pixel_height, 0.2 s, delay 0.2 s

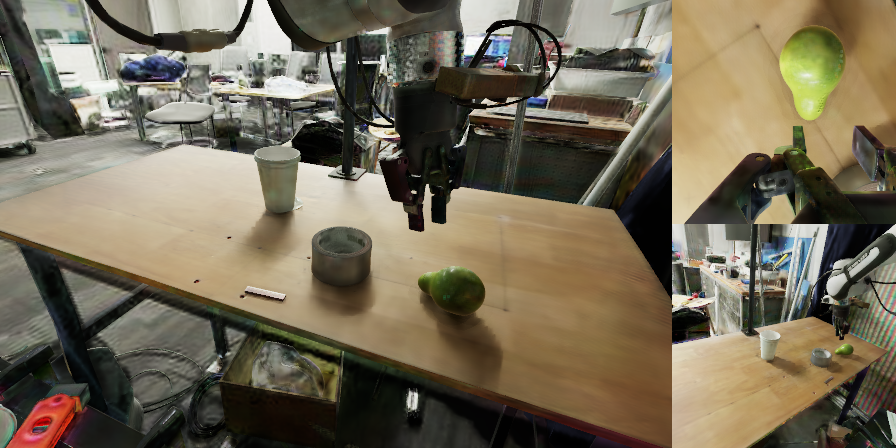R 127 211 431, 12 97 -20, -80 -2 -60, 37. Camera 320, 1 46 89, 100 -2 0

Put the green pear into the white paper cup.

R430259051501501498533
